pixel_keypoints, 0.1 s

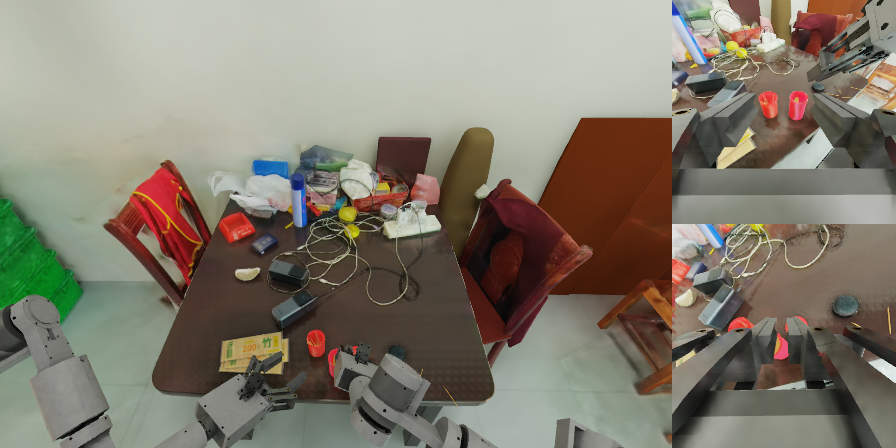R 42 317 789, -2 11 99, 93 37 -2, 11. L -103 324 722, 57 -14 81, 77 43 -47, 60. Base. Camera 900, 0 -73 -68

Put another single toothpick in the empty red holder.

R521707495512684496526696492 L413759500468733498442696502 B500500500
